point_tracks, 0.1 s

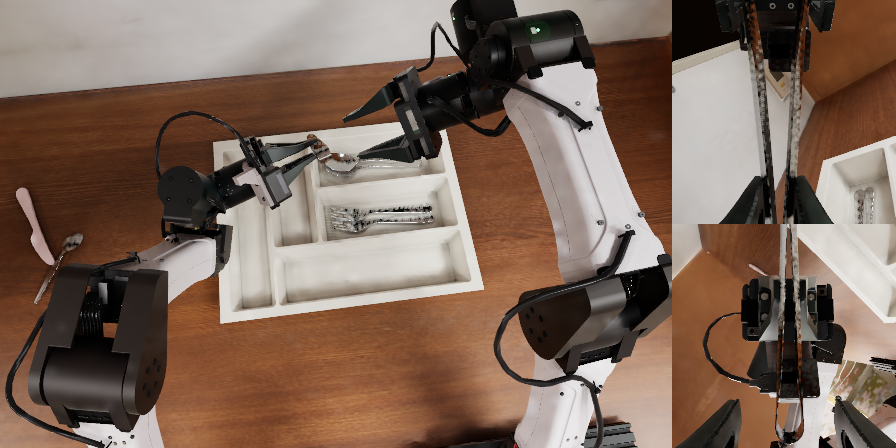R 31 -113 548, -86 24 45, 40 85 33, 47. L -34 -108 621, 91 -42 0, 39 86 33, 14. Camera 756, 1 -32 -95
0: (452.9, 101.0, 0.495)
1: (349.9, 110.6, 0.537)
2: (370.0, 158.9, 0.559)
10: (236.6, 183.7, 0.621)
11: (317.1, 159.9, 0.627)
12: (307.3, 138.0, 0.615)

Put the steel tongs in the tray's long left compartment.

0: (452.2, 101.1, 0.497)
1: (349.6, 110.4, 0.539)
2: (370.0, 159.2, 0.562)
10: (236.2, 183.4, 0.618)
11: (314.9, 154.8, 0.621)
12: (309.1, 142.0, 0.615)
